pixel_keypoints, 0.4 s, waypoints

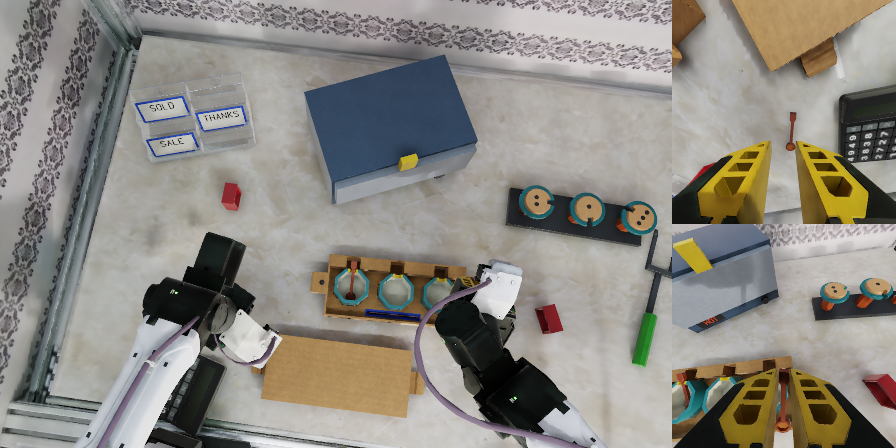R 210 94 824, 11 -57 82, 97 23 3, 9. L -170 149 858, 4 21 98, -57 81 -16, 21. Camera 946, 0 -24 -97

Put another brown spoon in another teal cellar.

R628656501609567497621569498 L376635528383662521401628525
